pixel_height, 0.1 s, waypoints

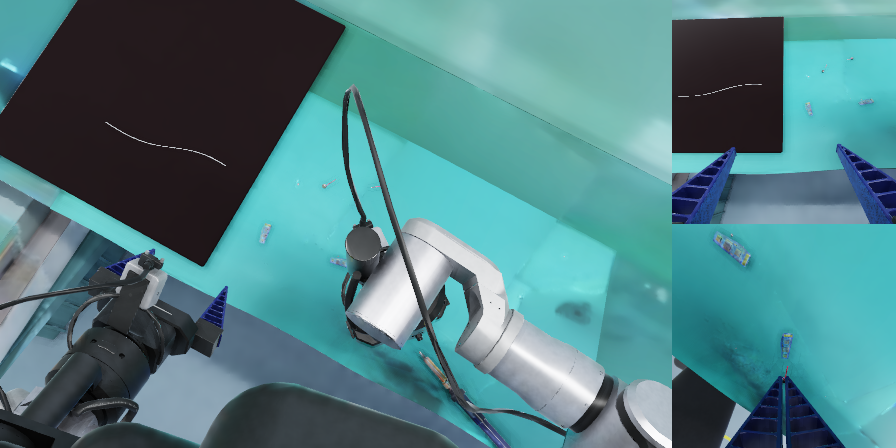R 82 1086 109, 0 100 0, 92 0 39, 5. L -188 1016 166, 37 58 73, 89 0 -45, 103. Camera 1113, 0 98 22, 100 0 0

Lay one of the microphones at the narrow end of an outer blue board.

R396325020500500500497
